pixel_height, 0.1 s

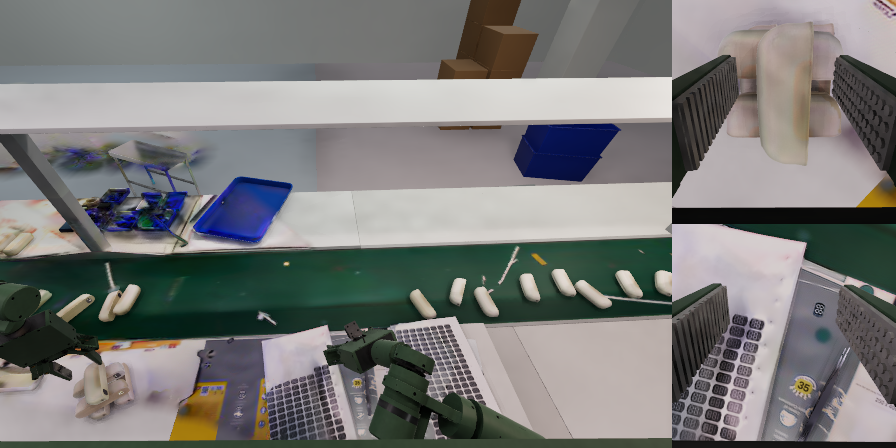R 20 712 337, -28 84 47, 88 3 47, 60. L -613 740 290, -5 100 7, 82 0 58, 53. Base. Camera 874, 0 67 74, 100 -1 0

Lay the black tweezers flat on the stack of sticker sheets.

R351352141484516494493 L075361166500500500511 B500500500
